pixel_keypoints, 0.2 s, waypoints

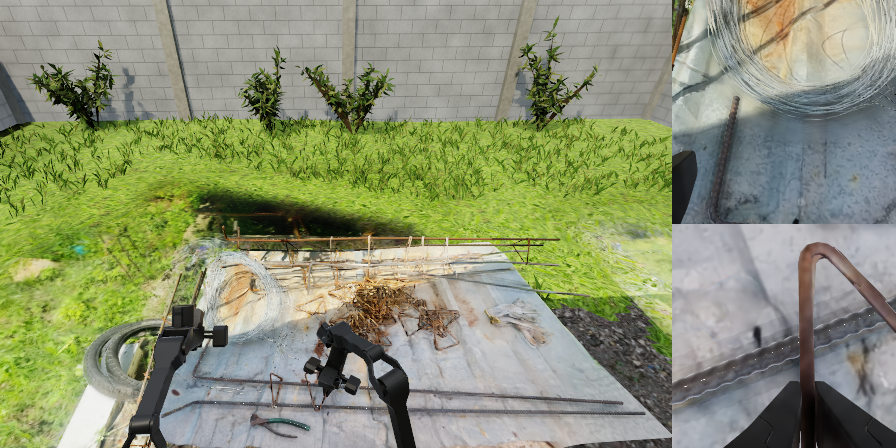R -30 562 1210, -25 93 26, -91 -32 28, 3. L -420 347 1160, -2 13 99, 100 -1 2, 86. Camera 1193, 0 -84 -54

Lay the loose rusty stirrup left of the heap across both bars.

R500707499493753501489750498 L355673500
